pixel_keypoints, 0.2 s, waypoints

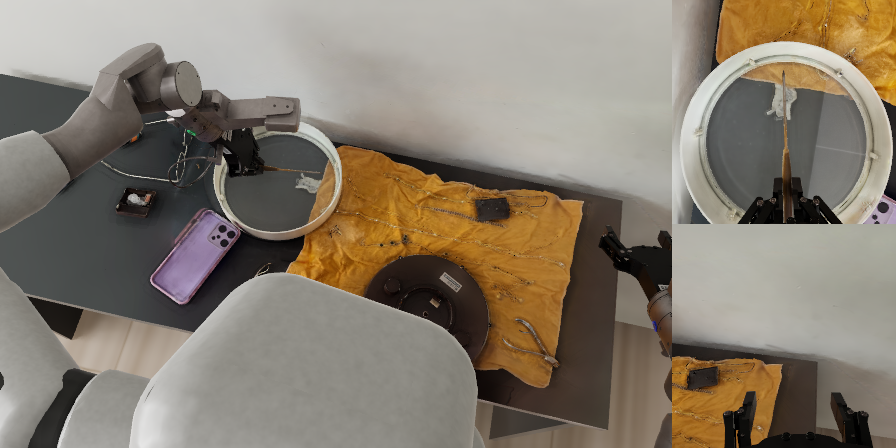R 427 18 899, 7 -56 83, 100 9 -3, 70. L -132 -97 1067, 38 36 85, -7 93 -36, 8. Camera 1023, 0 -36 -93

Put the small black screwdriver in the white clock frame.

R828600500 L387372516422430516424414513
